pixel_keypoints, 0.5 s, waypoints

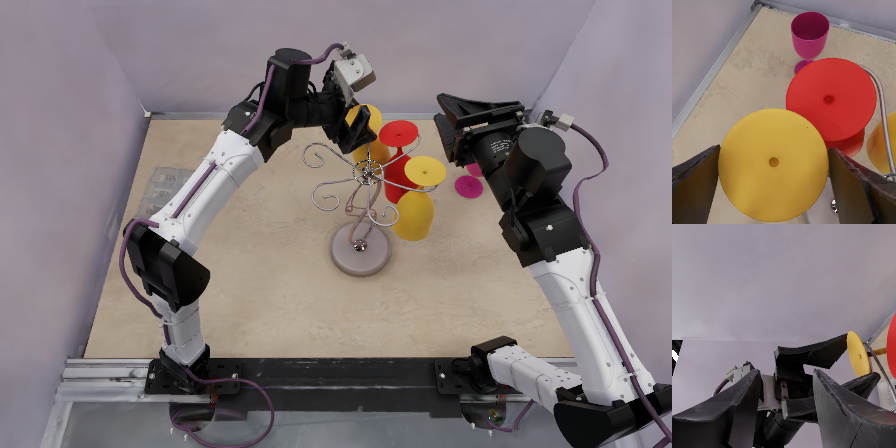R 176 -184 684, -24 -83 50, 7 50 87, 39. L 51 -200 812, 85 -20 50, 42 83 -37, 75. Camera 968, 0 -49 -87

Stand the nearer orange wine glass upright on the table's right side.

R629400476606288474597334481 L470360493535376498517328490
